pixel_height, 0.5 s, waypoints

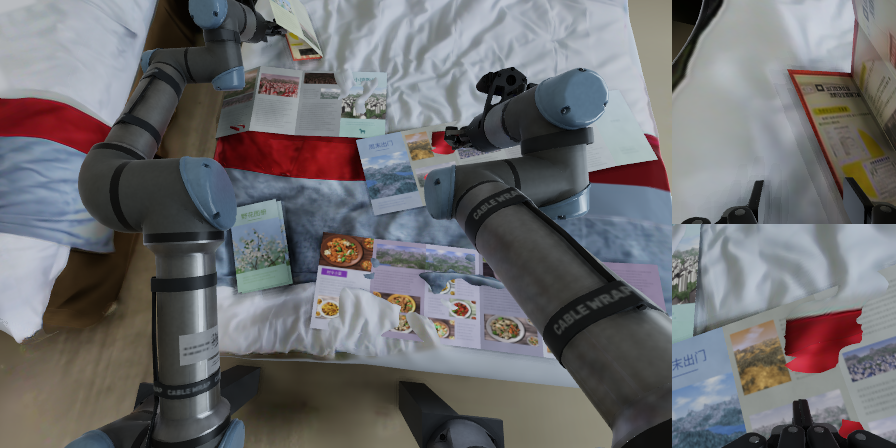R 250 626 377, -14 93 35, 98 18 -8, 0. L -215 701 803, 24 76 61, 96 -28 -4, 57. Camera 738, -4 96 29, 100 4 0

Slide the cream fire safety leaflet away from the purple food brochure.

R457144113500500500499 L272036034501500526503
